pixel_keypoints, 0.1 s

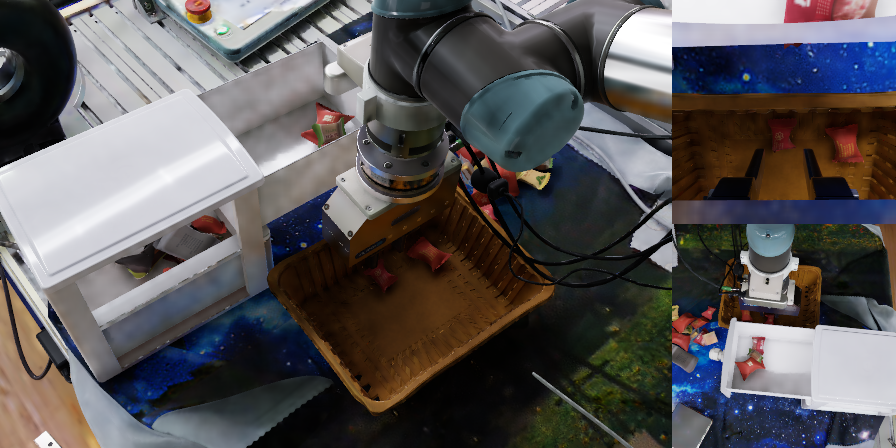R 58 33 814, -2 60 80, 83 -44 35, 32. Camera 724, 1 -61 -79

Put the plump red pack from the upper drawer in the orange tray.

R570343366530464393576436391
